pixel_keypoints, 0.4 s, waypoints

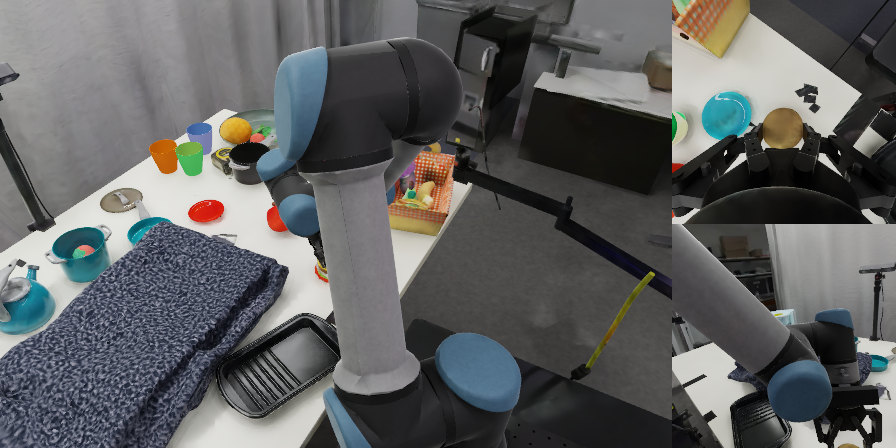R -14 75 1222, 37 67 65, 17 64 -75, 58. Camera 892, 0 -77 -64

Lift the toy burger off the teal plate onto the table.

R472497498490527506498574489
